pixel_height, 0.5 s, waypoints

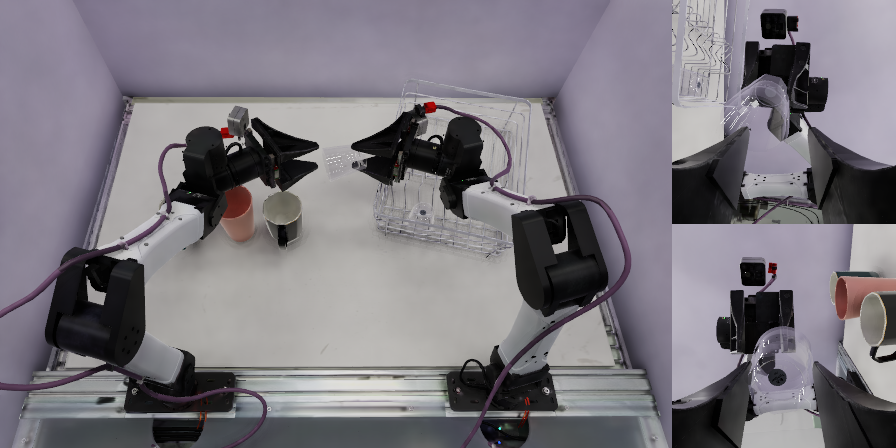R 49 714 551, -94 4 35, 2 100 -6, 50. L -45 692 531, 83 11 55, 7 -99 9, 49. Camera 968, 0 87 49, 100 -1 0

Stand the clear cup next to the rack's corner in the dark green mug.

R360151261504503502458 L306150294507500497502
